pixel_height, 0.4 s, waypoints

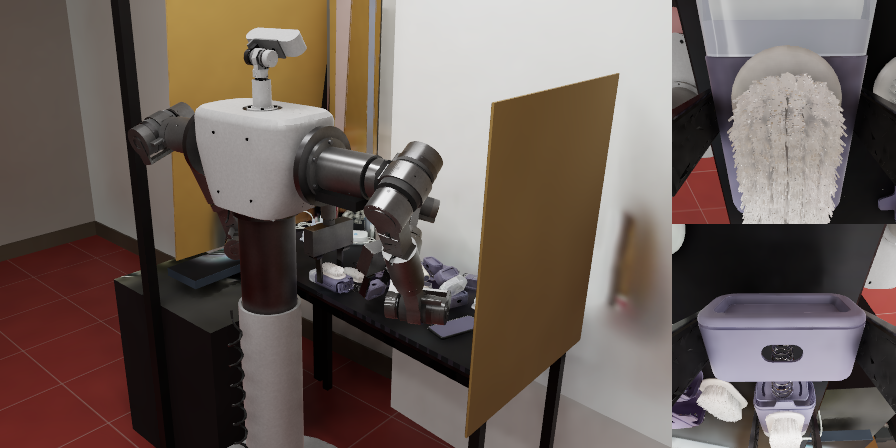R 111 836 1742, -23 94 25, -75 -1 -66, 74. L -19 861 1887, 2 100 -1, 75 -1 66, 74. Camera 894, 0 34 94, 100 0 0

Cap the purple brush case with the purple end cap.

R365290038486499488460 L330275033500500500459
